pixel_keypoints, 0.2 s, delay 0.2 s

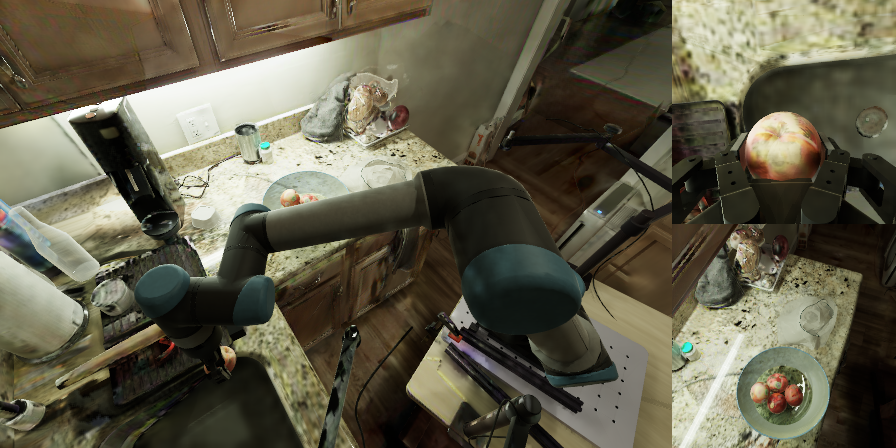R -248 295 670, 4 70 72, 47 62 -63, 57. Camera 832, 0 -64 -77

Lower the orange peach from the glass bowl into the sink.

R359741505376749497386794502
